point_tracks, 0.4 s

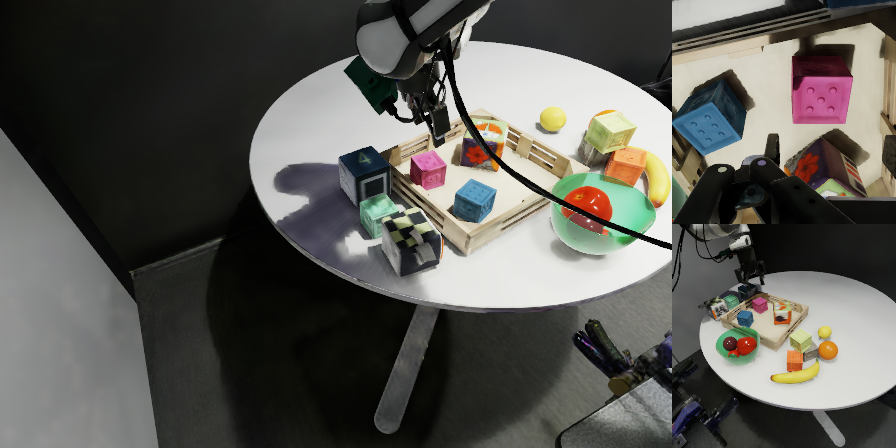R 174 -171 777, 33 59 74, -31 -67 67, 72. Camera 582, -8 -69 -72
0: (417.3, 78.0, 0.688)
1: (440.9, 145.7, 0.746)
2: (418.3, 119.9, 0.808)

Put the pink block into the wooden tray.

done
